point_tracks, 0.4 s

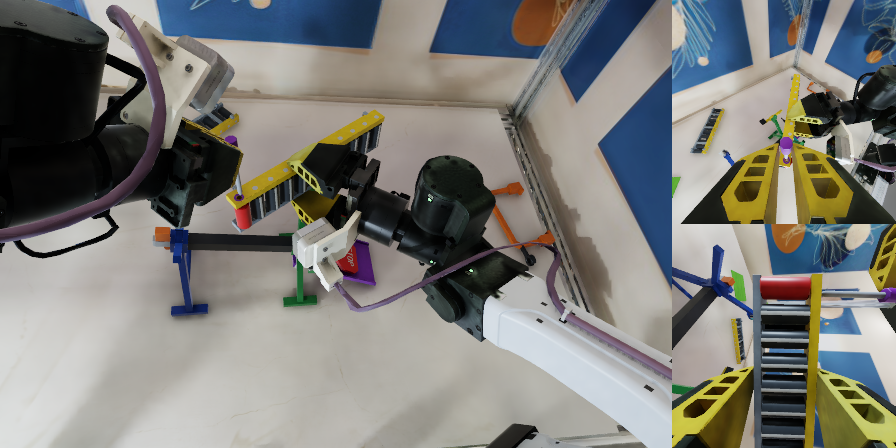R -47 -54 529, -89 -40 23, 6 -59 -81, 54. L -104 -67 415, 50 -23 83, 79 52 -34, 10. Camera 699, 12 -53 -84
0: (388.1, 218.7, 0.501)
1: (297.4, 198.4, 0.559)
2: (296.5, 156.9, 0.499)
10: (106.2, 167.8, 0.315)
11: (237.2, 160.2, 0.410)
12: (214.7, 145.4, 0.420)

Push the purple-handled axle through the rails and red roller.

0: (388.1, 218.5, 0.502)
1: (297.3, 195.7, 0.554)
2: (296.5, 160.9, 0.505)
10: (109.3, 179.9, 0.322)
11: (233.6, 166.4, 0.418)
12: (218.9, 156.6, 0.425)
